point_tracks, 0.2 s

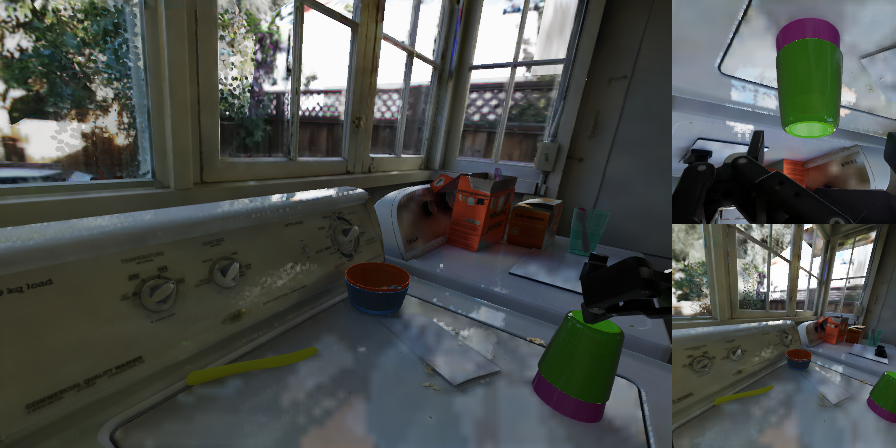R 298 99 325, 5 51 86, -98 -15 15, 85. Camera 306, 7 -96 -26
0: (763.8, 280.0, 0.222)
1: (694.3, 334.3, 0.317)
2: (577.6, 313.3, 0.333)

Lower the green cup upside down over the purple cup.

done
